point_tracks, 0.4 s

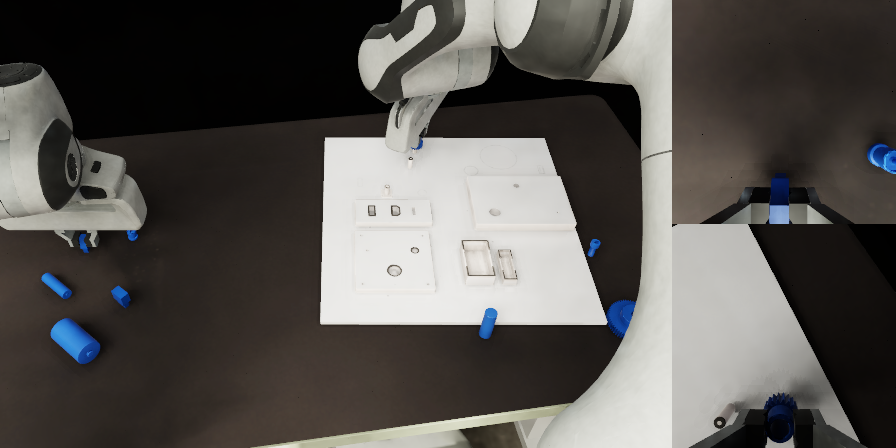R 135 -148 1051, 0 68 73, 46 -65 60, 14. L -369 22 924, 0 68 73, 100 0 0, 9. Camera 716, 0 -68 -73
0: (424.8, 73.3, 0.963)
1: (413.5, 141.0, 1.040)
2: (421.5, 129.2, 1.061)
10: (56.6, 178.7, 0.836)
11: (93.4, 238.9, 0.924)
12: (73.6, 238.8, 0.924)

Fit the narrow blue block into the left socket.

0: (424.4, 78.0, 0.969)
1: (414.7, 142.2, 1.051)
2: (419.3, 135.4, 1.063)
10: (56.6, 178.6, 0.836)
11: (90.3, 238.9, 0.924)
12: (76.6, 238.8, 0.924)
